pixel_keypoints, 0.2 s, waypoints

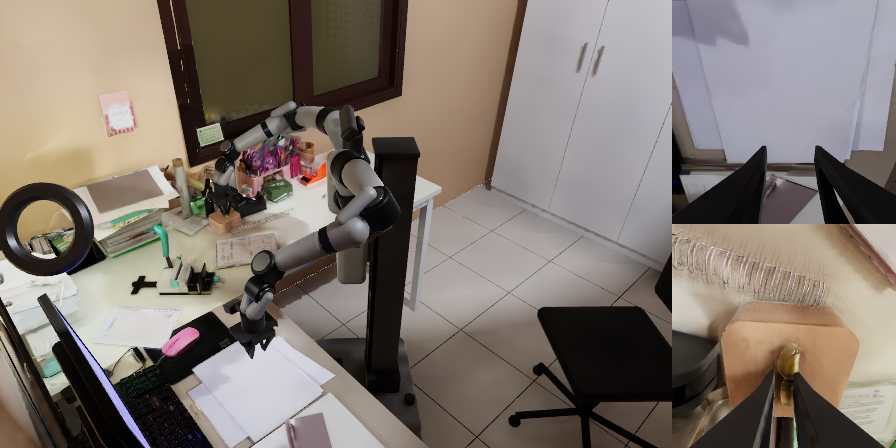R -426 -45 1921, 0 82 57, -63 44 -64, 13. L -199 319 1254, 0 82 57, 75 -38 55, 35. Base. Camera 1111, 0 -83 -56

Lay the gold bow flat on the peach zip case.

R386442500395479503385486498 L417637500431679502411698498 B500500500
